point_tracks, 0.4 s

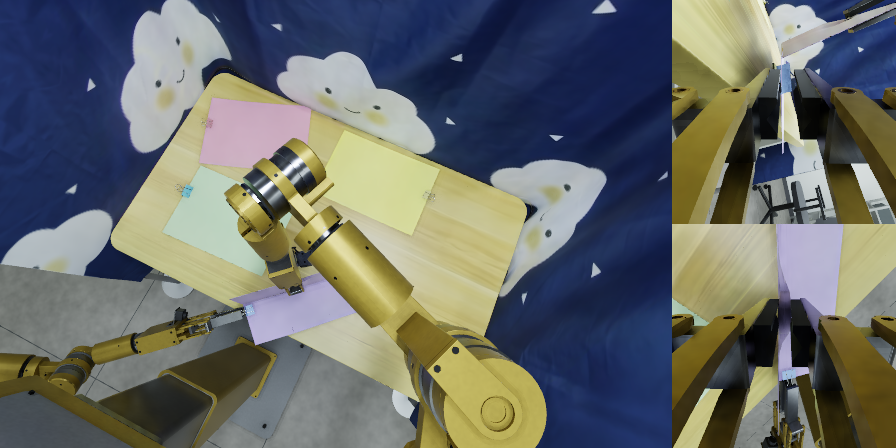R -85 121 728, 3 37 93, 29 89 -36, 9. L -243 221 829, 96 -26 7, 9 5 -99, 10. Camera 893, 1 -24 -97
0: (286.9, 266.4, 0.616)
1: (294.7, 274.2, 0.733)
2: (298.0, 286.9, 0.723)
10: (188.3, 328.1, 0.821)
11: (235.7, 316.1, 0.814)
12: (238.2, 312.2, 0.844)

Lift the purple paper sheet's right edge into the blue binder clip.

0: (287.0, 266.5, 0.616)
1: (295.0, 275.3, 0.732)
2: (297.7, 285.7, 0.724)
10: (188.0, 328.1, 0.818)
11: (234.9, 316.9, 0.805)
12: (238.5, 311.2, 0.848)
